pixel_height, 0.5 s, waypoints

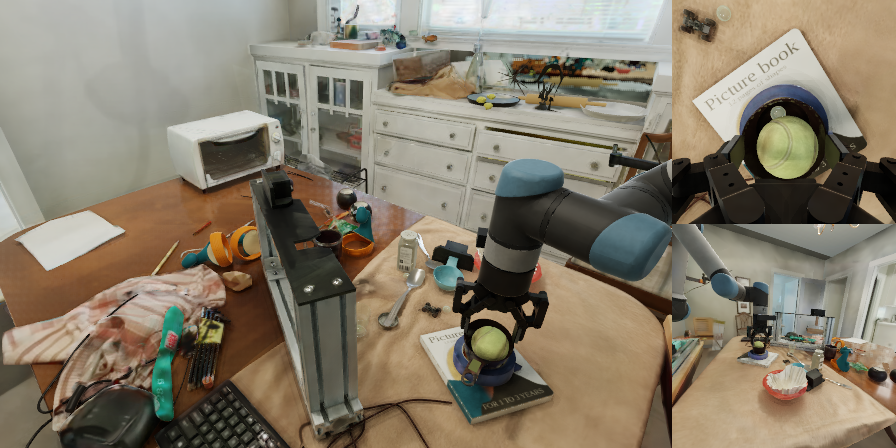R 254 498 462, 0 100 0, 95 0 -31, 71. Camera 594, -1 52 86, 100 3 0

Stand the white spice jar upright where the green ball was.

R488298150500500500501
